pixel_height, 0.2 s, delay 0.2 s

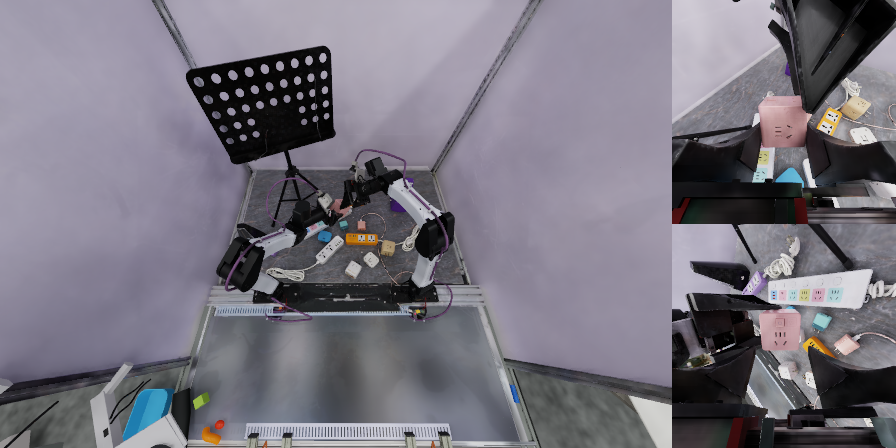R 48 723 493, -73 67 12, 64 61 46, 85. L 0 752 488, 81 15 57, 57 4 -82, 60. Camera 941, -1 88 48, 100 1 0

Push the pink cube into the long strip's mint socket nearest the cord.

R346204214502502499499 L337210189500500500486
